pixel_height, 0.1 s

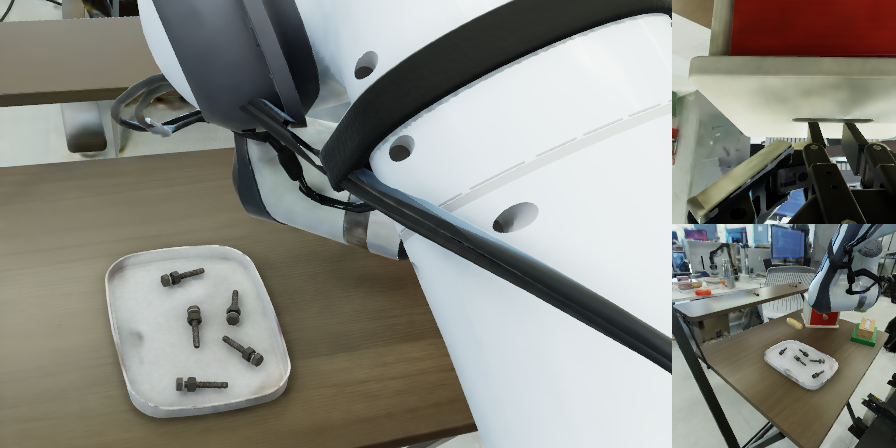R 225 565 883, 37 57 74, -90 1 44, 22. Camera 690, 9 63 77, 99 -15 0

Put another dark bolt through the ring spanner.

R467124128499500501499
